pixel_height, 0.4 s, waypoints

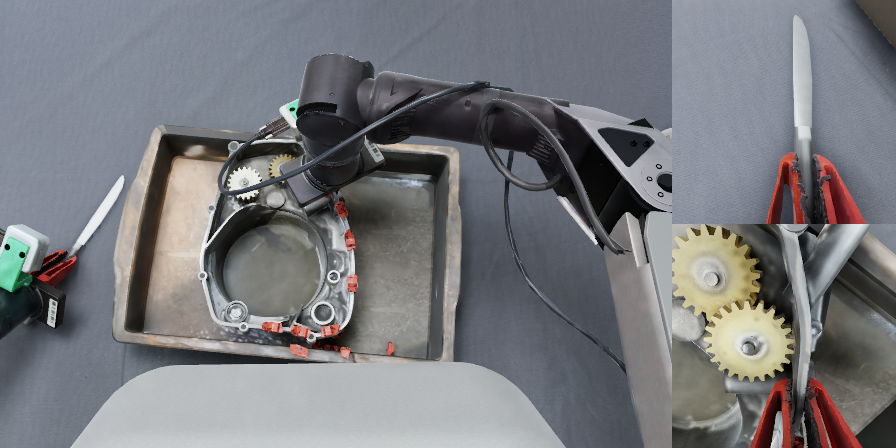R 26 788 318, 2 100 4, 87 -3 49, 5. L -310 874 252, 37 62 69, 89 -2 -46, 11. Camera 885, 4 94 33, 100 -4 0

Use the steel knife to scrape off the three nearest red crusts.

R333192097500500500495 L053244091501510501489
